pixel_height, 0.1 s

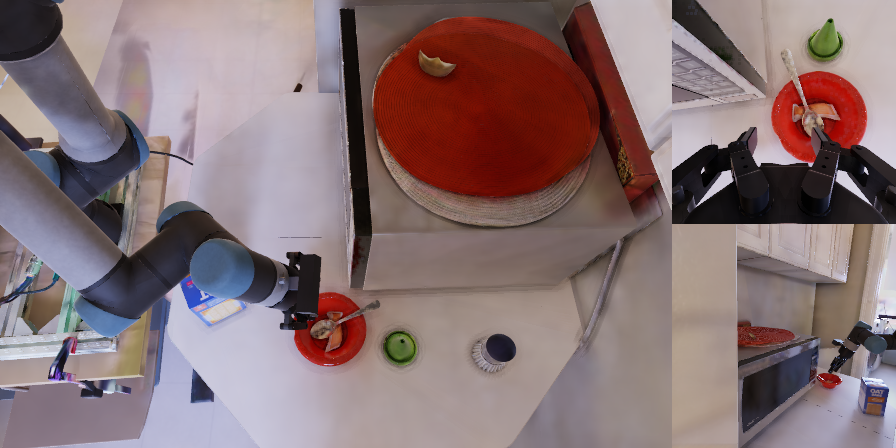R -41 802 243, 40 91 13, -6 17 -98, 61. Camera 925, 1 90 44, 100 -1 0

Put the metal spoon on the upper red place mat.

R319307106493481491499
